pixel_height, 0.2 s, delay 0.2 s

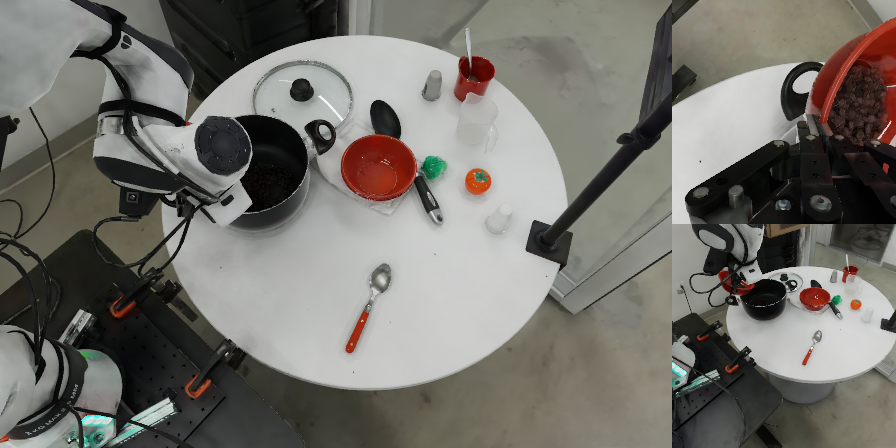R -278 756 451, -43 84 33, 6 -34 94, 3. Camera 956, 0 89 45, 100 0 0

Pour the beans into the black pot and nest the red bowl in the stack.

R175187202499504498497
